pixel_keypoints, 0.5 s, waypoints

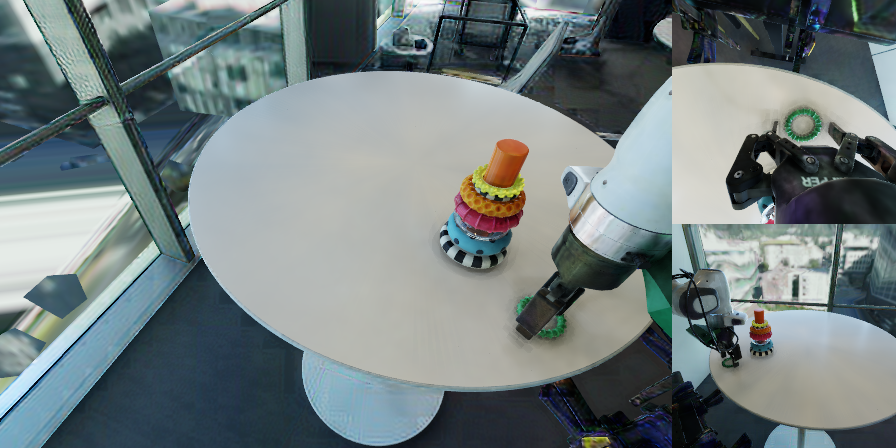R 286 127 497, -1 70 72, -80 42 -42, 88. Camera 449, 1 -70 -72

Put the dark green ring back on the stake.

R750558500718618484691658518
